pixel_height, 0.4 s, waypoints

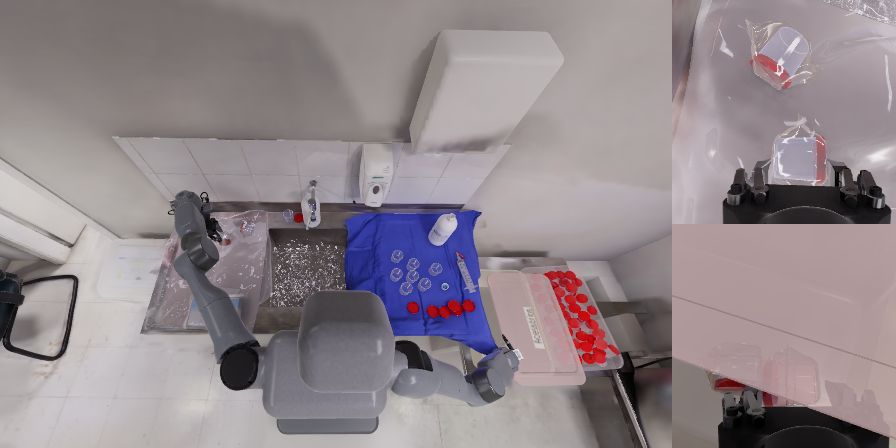R 840 1570 95, 36 92 14, 35 0 -94, 67. L -524 1251 592, 19 98 -3, 31 -9 -95, 56. Camera 1637, 2 88 47, 100 -2 0

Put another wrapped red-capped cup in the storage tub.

R495355068500500500501 L223237385500500500495
